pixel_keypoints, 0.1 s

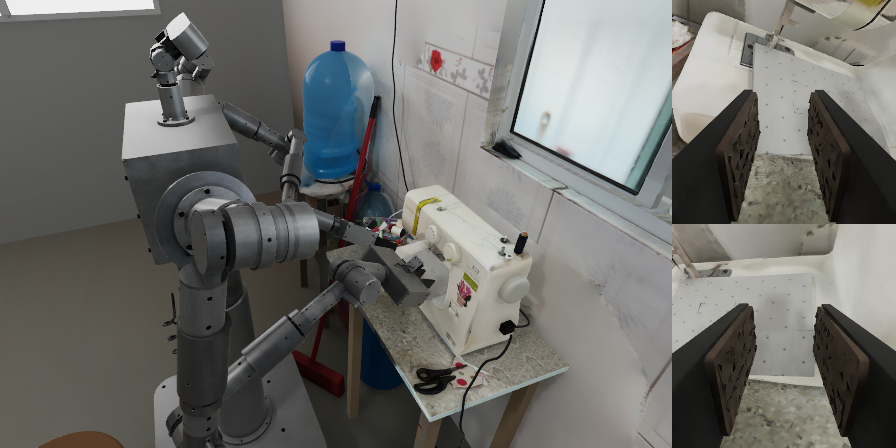R 215 134 994, 70 15 70, 49 61 -62, 28. L 146 60 1112, 89 33 32, 28 15 -95, 24. Camera 821, 0 -83 -56

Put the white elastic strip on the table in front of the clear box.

R559579496583574494593592499 L515511500557535496549530503
